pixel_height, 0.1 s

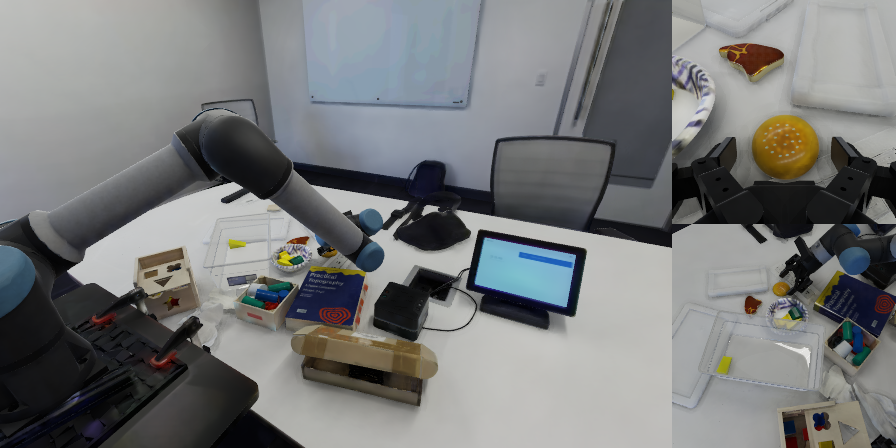R -43 629 1005, -45 67 58, 79 1 61, 83. Camera 656, -2 47 88, 100 3 0

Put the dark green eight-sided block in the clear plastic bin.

R327244061488499490474
